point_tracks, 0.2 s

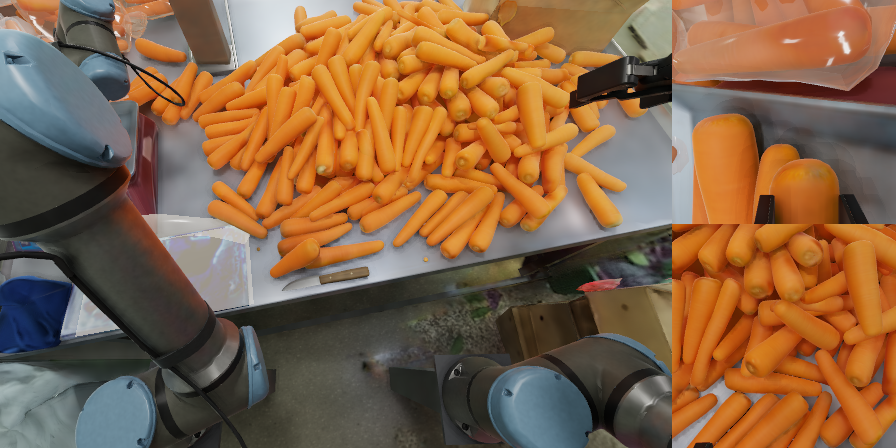R 355 -161 419, 1 -9 100, 100 1 -1, 87. L -630 -258 749, -65 41 64, 74 14 66, 34. Camera 747, 1 -40 -92
0: (713.9, 63.3, 0.300)
1: (565.7, 100.8, 0.420)
2: (647.8, 101.1, 0.419)
10: (73.6, 77.8, 0.672)
11: (81.9, 117.9, 0.767)
12: (52.2, 109.6, 0.732)

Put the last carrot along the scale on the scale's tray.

10: (76.5, 80.9, 0.680)
11: (76.7, 118.1, 0.765)
12: (63.1, 114.3, 0.748)
